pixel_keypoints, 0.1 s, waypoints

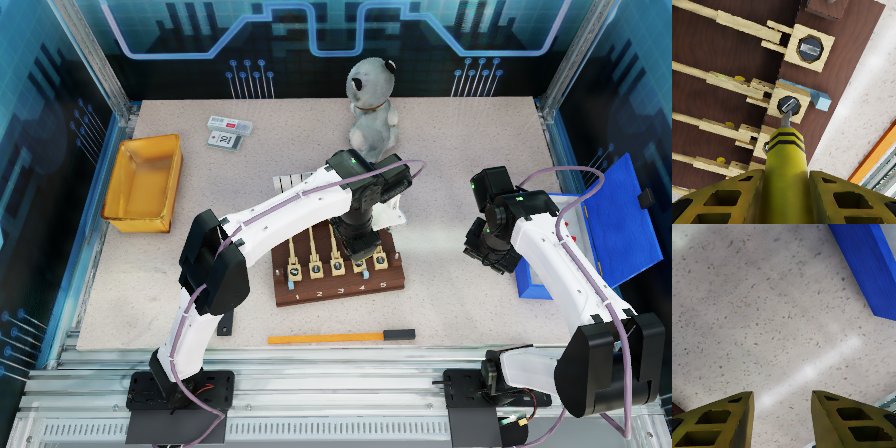R 294 68 916, 12 34 93, 82 50 -29, 27. L 36 46 912, 3 48 88, 46 77 -44, 21. Camera 956, 0 -50 -87

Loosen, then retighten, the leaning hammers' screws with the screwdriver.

R660523500638543499658559501 L519491497523540503518528493
